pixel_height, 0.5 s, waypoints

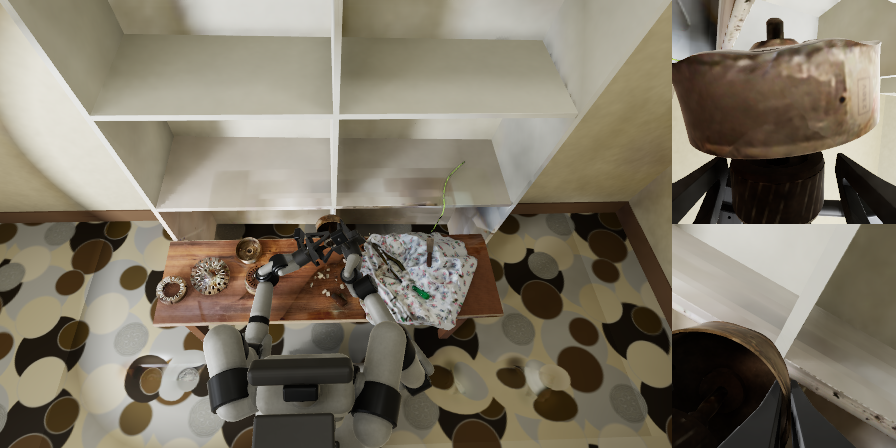R 32 1109 663, -31 -1 95, 86 -43 27, 6. L -2 1128 609, 85 -31 43, -38 -92 7, 67. Camera 1342, 1 86 51, 100 -1 0

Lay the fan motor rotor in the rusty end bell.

R341223233500500500494 L332239215501501501501
